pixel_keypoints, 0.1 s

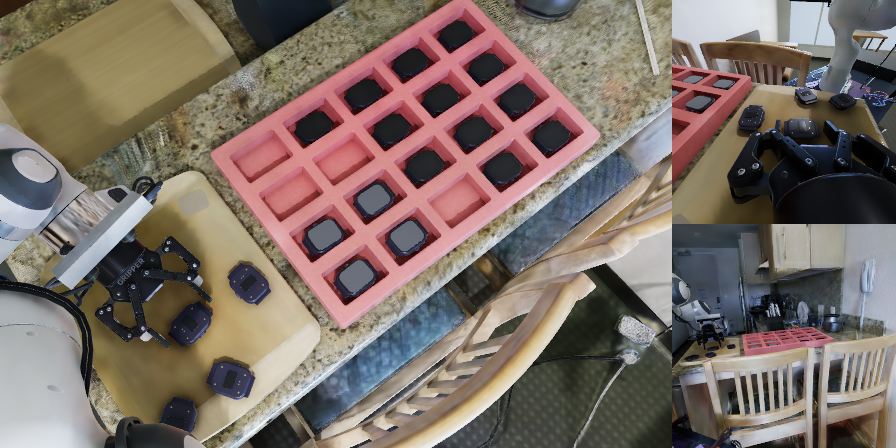R -206 135 816, 67 69 26, -64 72 -27, 78. Camera 848, 0 -35 -94

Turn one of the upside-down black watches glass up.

R287557500376607500329683501
